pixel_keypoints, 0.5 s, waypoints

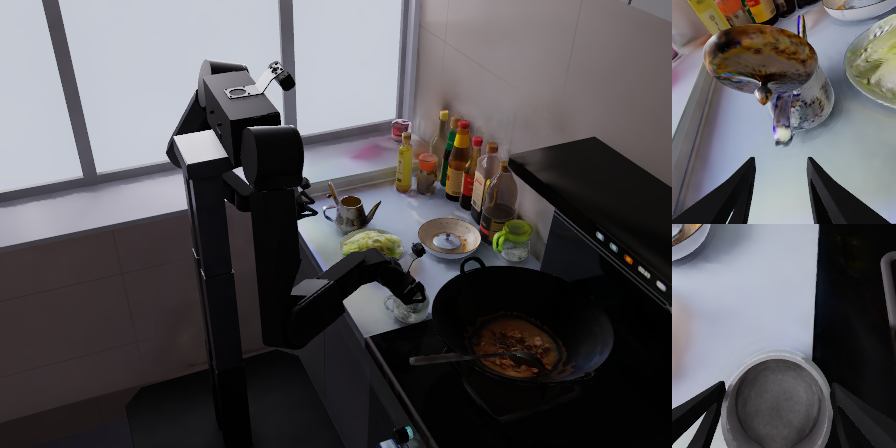R 201 171 1814, 61 43 67, 46 50 -74, 79. L -71 -50 2123, 80 17 58, 23 80 -55, 40. Base. Camera 1246, 0 -83 -56

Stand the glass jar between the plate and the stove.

R551572500565580503588618498 L444464500479489499475462501 B500500500
